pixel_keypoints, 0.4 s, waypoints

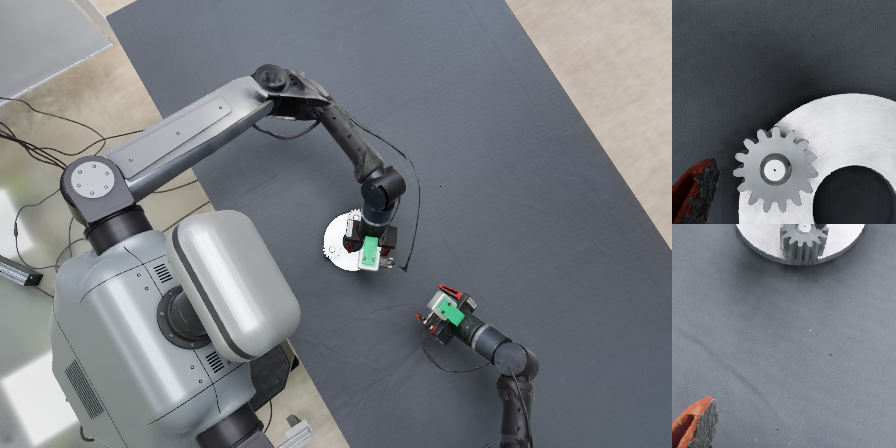R 207 171 1112, -55 -37 75, 64 -77 9, 70. L 70 61 1165, -9 56 82, -99 -16 0, 69. Camera 1231, 0 -11 -99

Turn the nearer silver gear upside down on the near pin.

R637662500581644500609592500 L491483502475536499517525501
